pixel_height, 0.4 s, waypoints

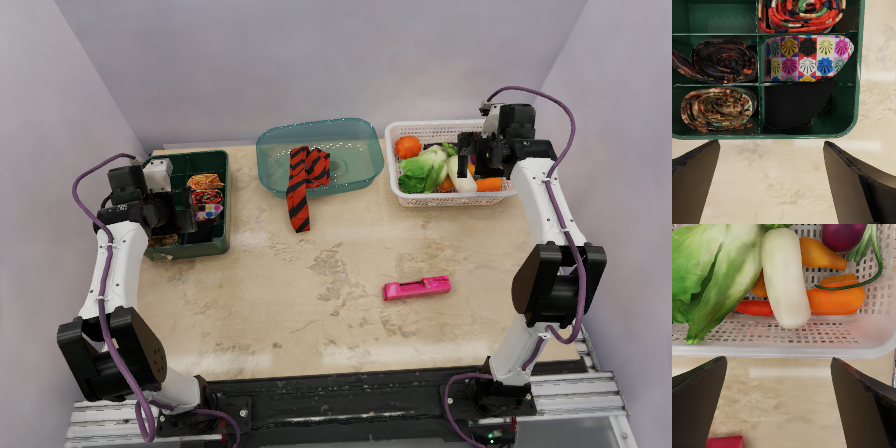R 333 765 603, -2 76 65, 100 0 3, 86. L -386 794 473, -7 79 61, 99 0 11, 86. Camera 961, -1 86 51, 100 1 0

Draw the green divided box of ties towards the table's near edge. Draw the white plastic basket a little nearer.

R473174142467501499500 L182226137461498495500
